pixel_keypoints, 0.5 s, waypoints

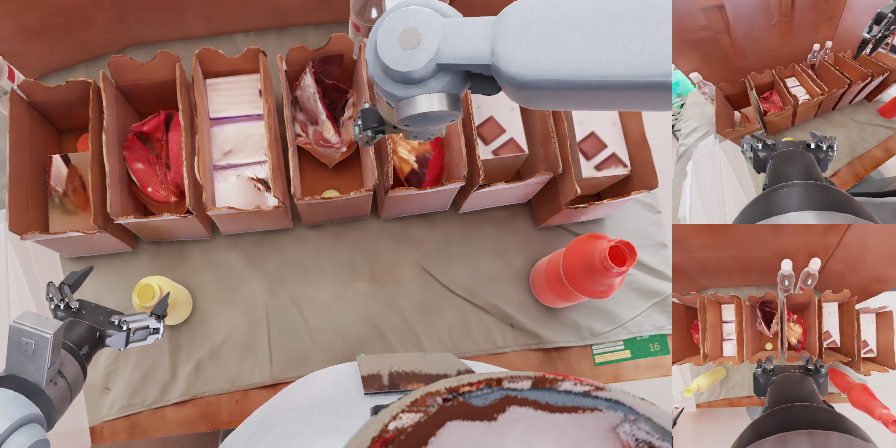R 74 -104 925, 0 14 99, 100 -9 1, 62. L -260 71 943, 20 -44 88, 95 30 -7, 103. Camera 1170, 0 -19 -98

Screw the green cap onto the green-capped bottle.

R491369562465415553521405554 L223799618317729581244663584
